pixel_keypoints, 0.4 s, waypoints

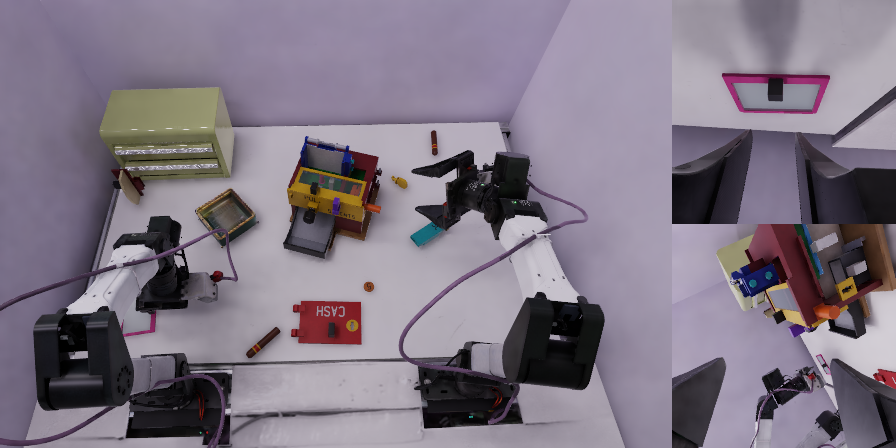R 183 -74 895, -60 -30 74, 19 85 50, 87. L -418 171 928, -26 52 81, 16 85 -50, 36. Camera 958, 1 -51 -86

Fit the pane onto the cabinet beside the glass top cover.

R631471500582413498587482502 L312595548316645542318606544
